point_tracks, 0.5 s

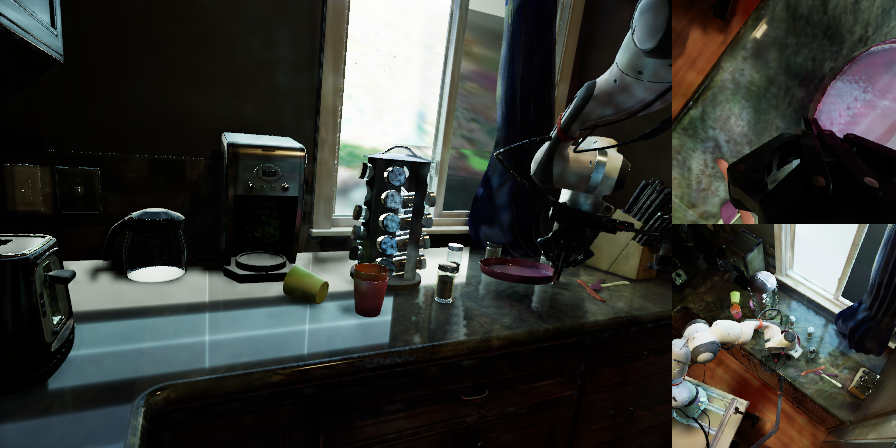R 567 130 978, -16 96 23, -88 -24 41, 3. Camera 349, 7 -98 -19
0: (570.8, 229.9, 0.950)
1: (561.9, 276.0, 0.973)
2: (551.7, 273.2, 0.982)

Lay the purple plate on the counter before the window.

0: (562.7, 247.1, 0.975)
1: (553.3, 291.3, 0.999)
2: (544.9, 289.0, 1.007)
